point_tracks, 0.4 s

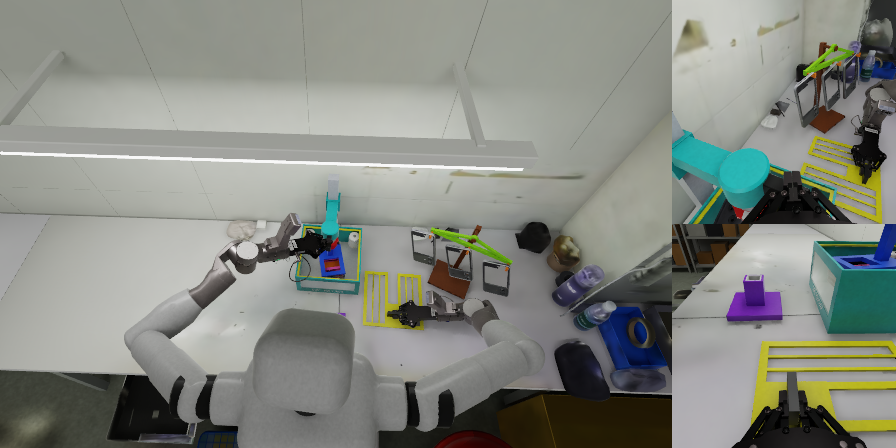R 205 314 1266, -94 12 31, 8 -82 57, 10. L -21 55 1138, 90 -13 41, 35 77 -53, 0. Camera 1235, 1 -57 -82
0: (430.5, 312.9, 1.229)
1: (395.2, 318.7, 1.257)
2: (395.1, 310.4, 1.274)
10: (292.8, 247.6, 1.089)
11: (330.5, 244.2, 1.133)
12: (328.3, 239.1, 1.143)

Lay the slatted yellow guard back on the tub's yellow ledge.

0: (431.4, 311.5, 1.218)
1: (395.8, 316.1, 1.249)
2: (395.7, 310.5, 1.261)
10: (292.7, 248.5, 1.094)
11: (330.2, 245.3, 1.138)
12: (328.0, 240.2, 1.149)
